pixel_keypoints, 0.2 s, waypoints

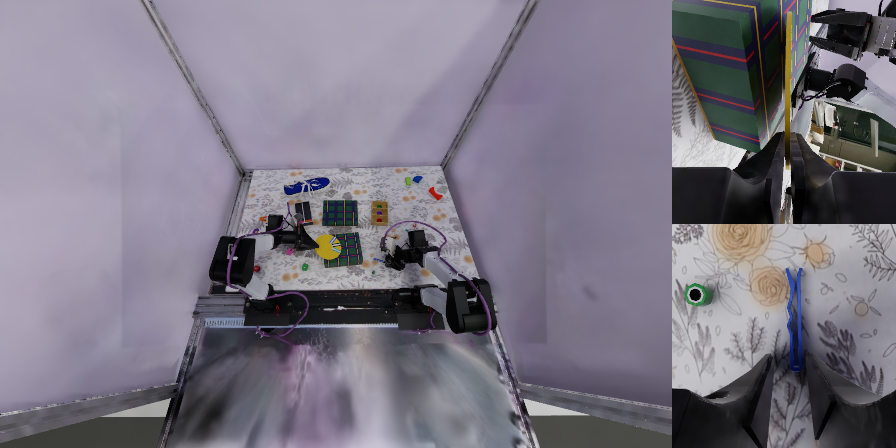R 229 170 983, -65 18 73, 32 -81 49, 25. L -87 91 950, 95 4 31, 29 -51 -81, 3. Camera 958, -2 -50 -86

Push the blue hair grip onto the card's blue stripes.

R575553501550561505552551498 L452531499481531505479532494
